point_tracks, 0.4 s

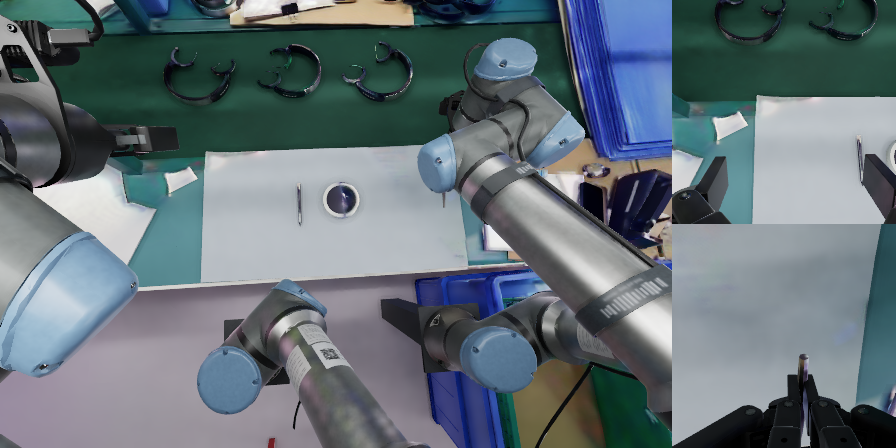R 264 -113 714, 2 43 90, 100 0 -2, 5. L -273 -115 405, -6 -29 96, 100 -6 4, 88. Camera 789, 3 -18 -98
0: (462.2, 144.4, 0.605)
1: (439.0, 177.5, 0.714)
2: (449.3, 177.4, 0.714)
10: (67.7, 142.6, 0.291)
11: (178.3, 138.9, 0.408)
12: (98.5, 142.5, 0.403)

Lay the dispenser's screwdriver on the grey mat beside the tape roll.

0: (407.7, 143.3, 0.633)
1: (393.5, 180.2, 0.734)
2: (401.4, 179.9, 0.735)
10: (67.5, 142.7, 0.291)
11: (178.1, 139.0, 0.408)
12: (98.5, 142.6, 0.403)
